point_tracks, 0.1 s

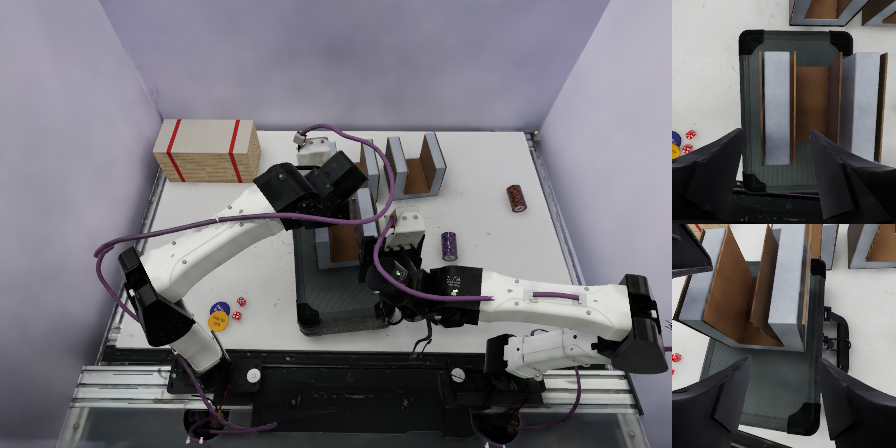R 84 57 816, -22 -54 81, 97 -7 22, 63. L -34 -23 823, -2 -19 98, 99 -12 -1, 65. Camera 949, -2 -54 -84
0: (399.3, 293.9, 0.719)
1: (358.3, 254.7, 0.807)
2: (397.8, 251.0, 0.825)
10: (317.4, 224.0, 0.705)
11: (339.9, 210.1, 0.822)
12: (298.1, 215.3, 0.823)

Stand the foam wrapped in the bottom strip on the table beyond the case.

0: (385.6, 302.8, 0.744)
1: (348.8, 257.7, 0.828)
2: (397.1, 252.4, 0.836)
10: (316.2, 221.9, 0.706)
11: (339.2, 208.3, 0.824)
12: (296.6, 213.4, 0.824)
